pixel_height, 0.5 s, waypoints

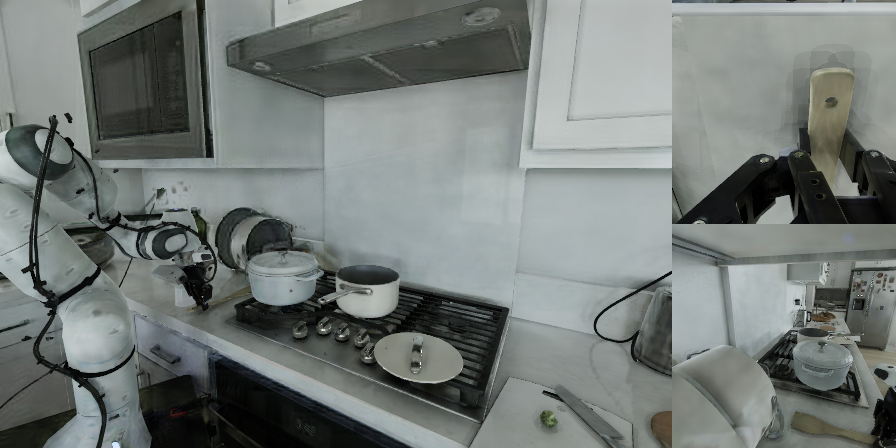R -457 463 1048, 10 98 15, -83 0 56, 24. Camera 477, 0 17 99, 100 0 0

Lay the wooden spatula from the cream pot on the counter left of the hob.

R202305014500499500520
